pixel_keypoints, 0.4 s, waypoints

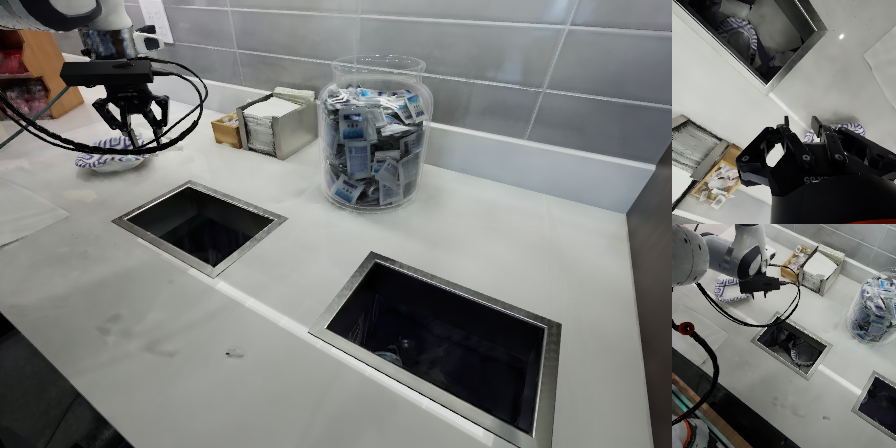R -412 -180 715, -2 77 63, -98 12 -18, 44. Camera 381, -1 -79 -61

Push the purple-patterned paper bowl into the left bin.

R249279573291358568256366557
